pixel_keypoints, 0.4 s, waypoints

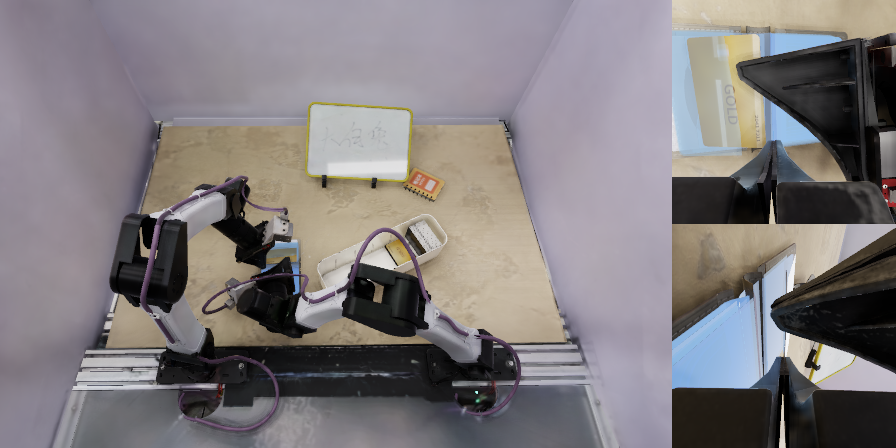R -133 98 1012, -22 -60 77, -3 -78 -62, 1. L -184 101 995, 55 56 62, 5 72 -69, 0. Camera 957, 1 -49 -87

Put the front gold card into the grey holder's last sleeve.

R455611497449567502448552492 L397522509430565504430556505
